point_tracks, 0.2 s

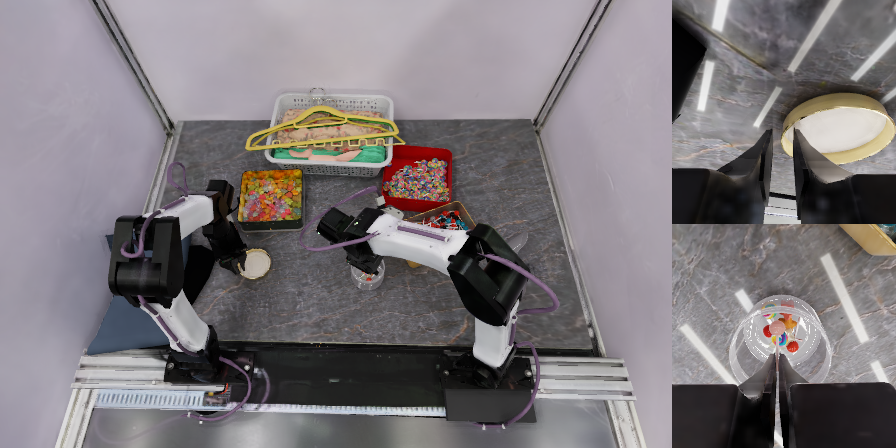R 76 95 1003, 24 10 97, 86 45 -26, 1. L -251 108 1070, 4 50 86, 91 -38 18, 15. Camera 989, -4 -50 -87
0: (358.0, 263.1, 0.888)
1: (363.7, 261.6, 1.006)
2: (371.4, 265.7, 1.001)
10: (225.1, 244.8, 0.967)
11: (244.2, 263.7, 1.074)
12: (231.0, 269.2, 1.067)

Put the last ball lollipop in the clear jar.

0: (357.4, 264.2, 0.894)
1: (363.4, 264.2, 1.012)
2: (370.7, 267.9, 1.007)
10: (225.1, 244.8, 0.967)
11: (244.2, 263.6, 1.073)
12: (231.1, 269.1, 1.067)
